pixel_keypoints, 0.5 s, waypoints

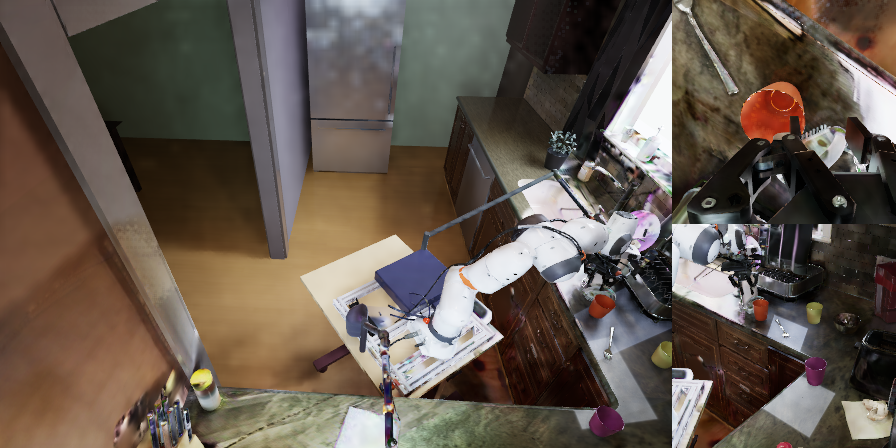R 1075 252 1478, 8 83 55, -46 -46 76, 45. Camera 1297, 0 -76 -65

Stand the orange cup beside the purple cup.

R762583506767614515747599517
